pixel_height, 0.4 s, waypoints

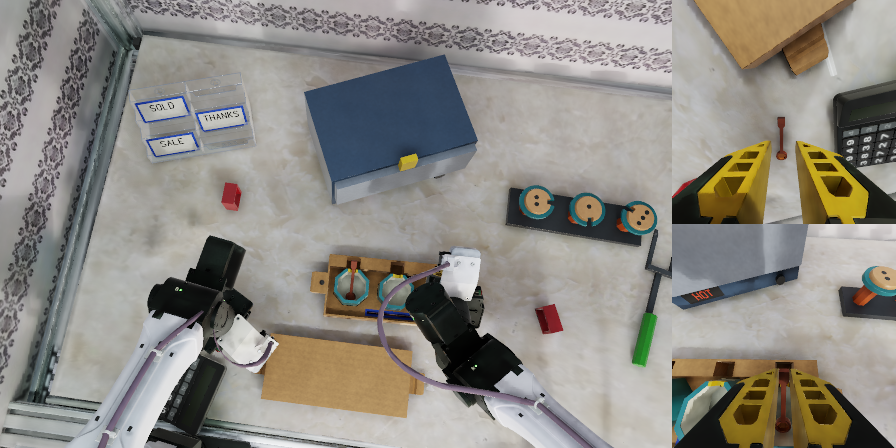R 179 873 131, 9 70 71, 99 -1 -11, 9. L -181 892 55, 0 100 -2, -59 -2 -80, 21. Camera 946, 0 97 24, 100 0 0

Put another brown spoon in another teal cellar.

R443273063497502498491 L227323055500500500501
